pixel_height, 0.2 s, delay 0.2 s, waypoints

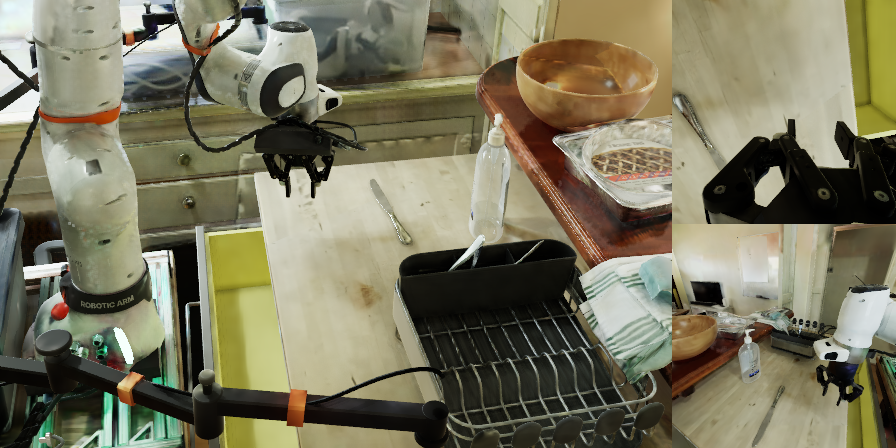R -69 891 1367, 3 100 2, -99 3 12, 42. Camera 1007, 0 58 82, 100 0 0

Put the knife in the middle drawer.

R368194113520475503499
